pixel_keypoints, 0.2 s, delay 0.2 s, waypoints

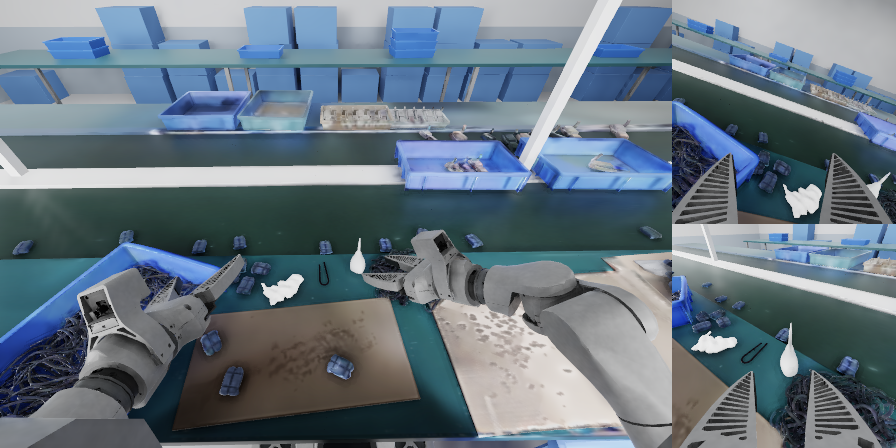R 103 107 650, -55 3 83, 74 -44 51, 71. L -240 90 510, -2 -34 94, 94 -33 -10, 119. Base. Camera 596, 0 -75 -67

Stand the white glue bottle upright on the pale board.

R568571567519577558546547557 L339633500 B500500500
